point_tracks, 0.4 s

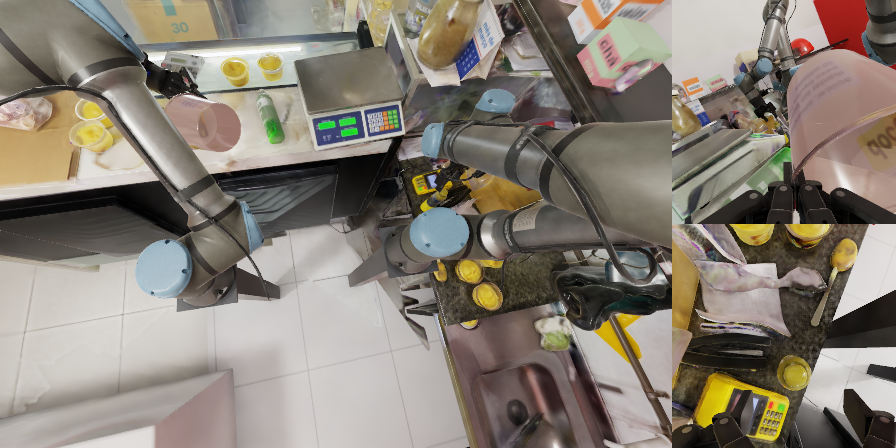R 384 -137 855, 0 52 85, -82 49 -30, 81. L -411 -385 755, 92 40 -1, -39 91 10, 4. Camera 751, 8 -31 -95
0: (461.8, 158.6, 0.752)
1: (456.5, 178.3, 0.870)
2: (436.5, 191.1, 0.839)
10: (166.1, 83.1, 0.756)
11: (200.6, 102.2, 0.756)
12: (203.2, 94.8, 0.754)

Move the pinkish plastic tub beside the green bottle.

0: (461.8, 158.6, 0.753)
1: (456.5, 178.3, 0.870)
2: (436.5, 191.1, 0.839)
10: (166.2, 90.1, 0.746)
11: (201.3, 109.0, 0.747)
12: (203.6, 102.6, 0.745)
